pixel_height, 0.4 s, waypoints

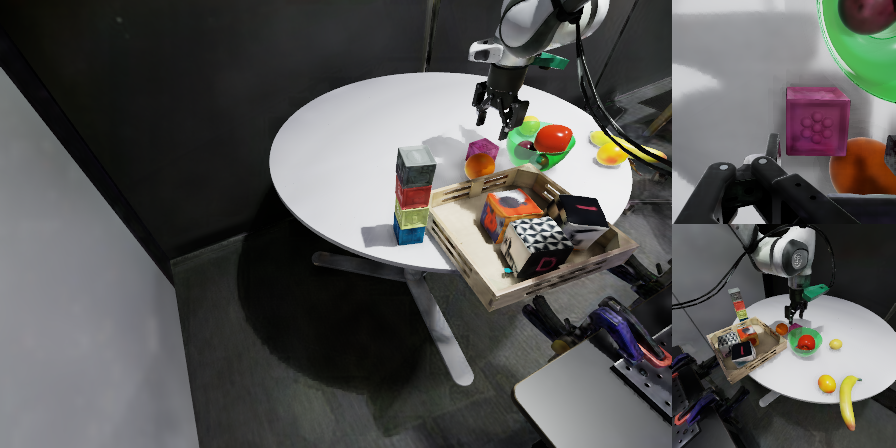R 355 449 739, 0 100 -1, 38 -1 -93, 77. Camera 546, -6 71 70, 100 8 0

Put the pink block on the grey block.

R490132092500499501501
